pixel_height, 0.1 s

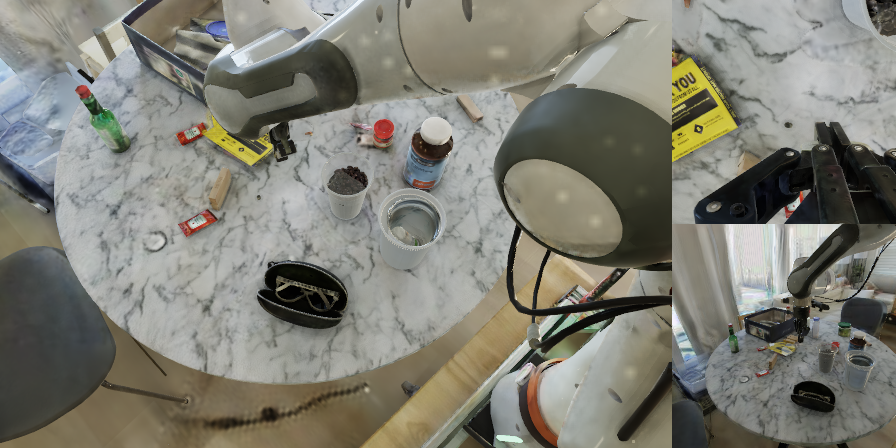R -100 691 492, -1 100 -4, 38 -3 -92, 7. Camera 844, 0 89 45, 100 0 0

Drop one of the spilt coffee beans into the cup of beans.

R296142168498497504494
